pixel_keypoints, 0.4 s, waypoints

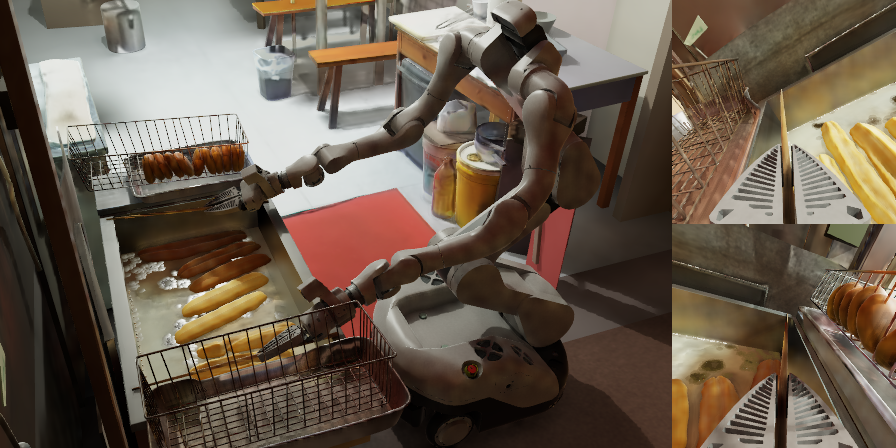R -389 -46 2141, -93 35 10, -22 -76 61, 12. L -168 306 1626, -83 52 -20, -28 -9 96, 12. Base. Camera 1173, 0 -83 -56

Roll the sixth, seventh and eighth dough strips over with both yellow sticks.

R410458499375483501374475497 L471653500427693497430696504 B500500500
